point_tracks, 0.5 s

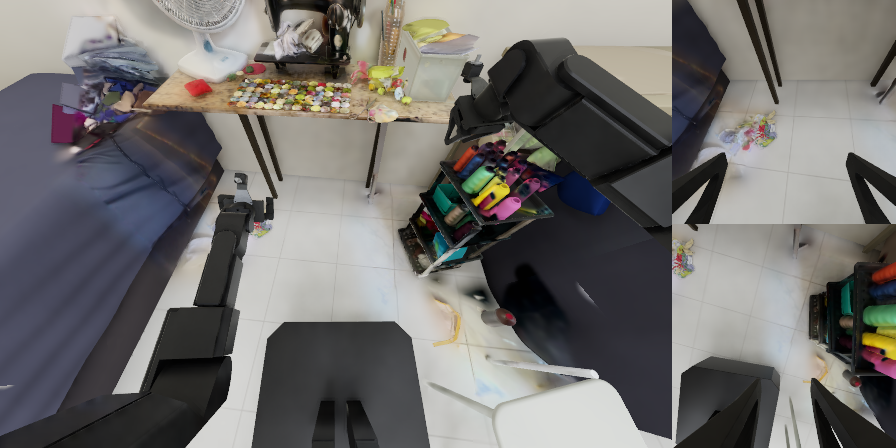R 279 -197 466, -6 24 97, 98 -16 10, 40. L -263 -75 637, -12 -45 88, 99 4 15, 99. Base. Camera 429, 1 -51 -86
0: (502.1, 93.8, 0.349)
1: (445.1, 140.1, 0.462)
2: (469.1, 137.1, 0.469)
10: (241.2, 215.9, 0.531)
11: (272.1, 201.2, 0.646)
12: (232.3, 198.9, 0.628)
base: (0.000, 0.000, 0.000)

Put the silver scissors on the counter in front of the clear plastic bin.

0: (502.1, 93.8, 0.349)
1: (445.1, 140.1, 0.462)
2: (469.0, 137.1, 0.469)
base: (0.024, 0.006, 0.014)
